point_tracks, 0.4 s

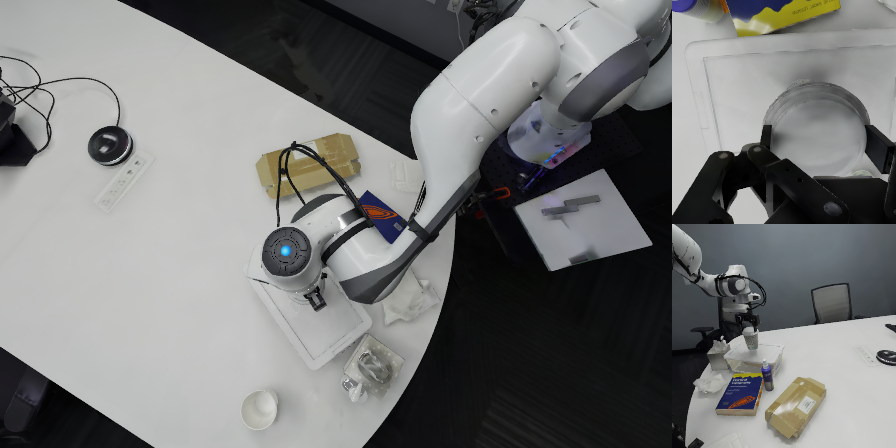R -67 133 828, 1 27 96, 54 81 -24, 77. Camera 1096, 0 -28 -96
0: (300.9, 275.7, 0.712)
1: (295.1, 265.2, 0.839)
2: (317.6, 301.6, 0.816)

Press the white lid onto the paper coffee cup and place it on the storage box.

0: (297.1, 282.5, 0.723)
1: (292.2, 273.2, 0.849)
2: (312.9, 305.0, 0.829)
